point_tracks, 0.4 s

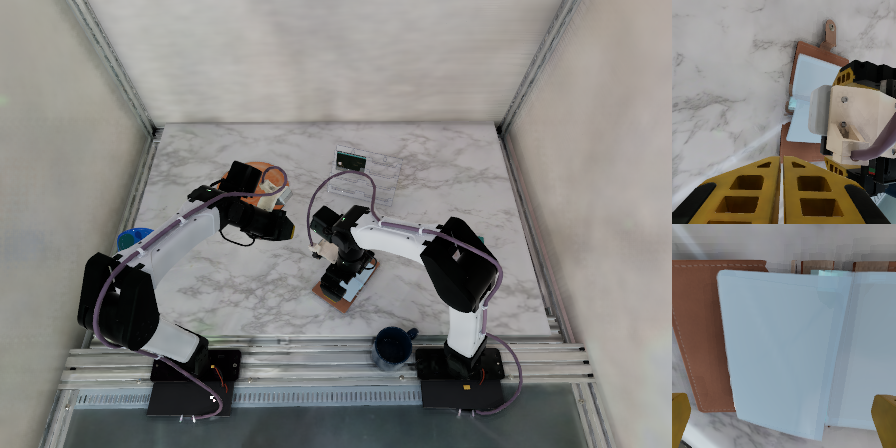R 26 144 981, -6 59 80, 57 -64 51, 92. L -109 25 925, 61 30 73, 76 3 -65, 0. Camera 954, 1 -51 -86
0: (350.2, 255.7, 0.884)
1: (333.5, 297.0, 0.952)
2: (358.1, 265.3, 1.009)
10: (251.4, 219.0, 0.838)
11: (293.2, 234.6, 0.919)
12: (287.5, 234.2, 0.932)

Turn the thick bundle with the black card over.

0: (346.0, 257.1, 0.890)
1: (328.5, 298.1, 0.956)
2: (353.7, 267.0, 1.015)
